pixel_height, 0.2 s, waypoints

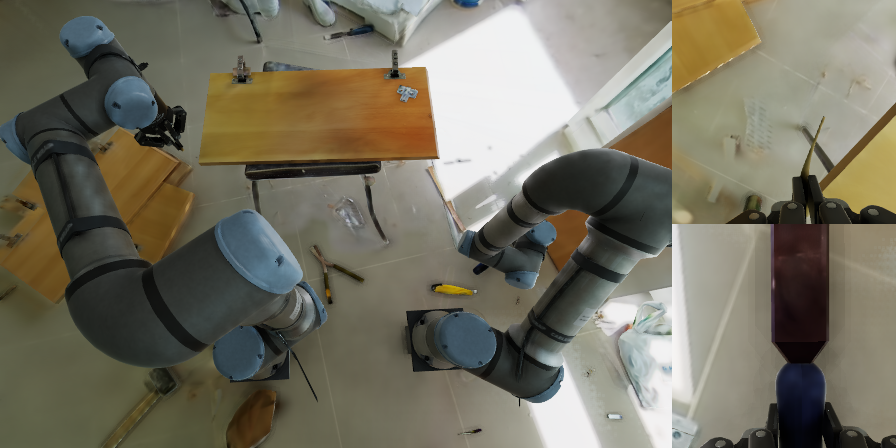R 556 1197 284, 0 100 0, 57 0 -82, 32. L -415 720 469, 3 100 -2, 73 0 68, 7. Camera 1250, -2 94 33, 100 2 0

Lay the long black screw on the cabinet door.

R491260028500500500468 L220122535499530500493
